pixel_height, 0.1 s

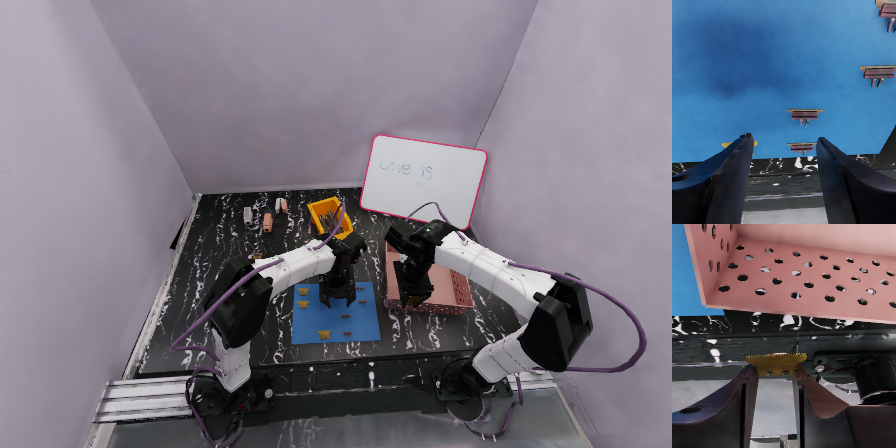R 208 698 316, 2 100 1, 100 -2 6, 25. L 17 765 345, 4 99 10, 100 -5 5, 45. Camera 826, 1 76 64, 100 -1 0

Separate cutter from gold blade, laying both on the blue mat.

R394300126502502501475 L324294076510503501501
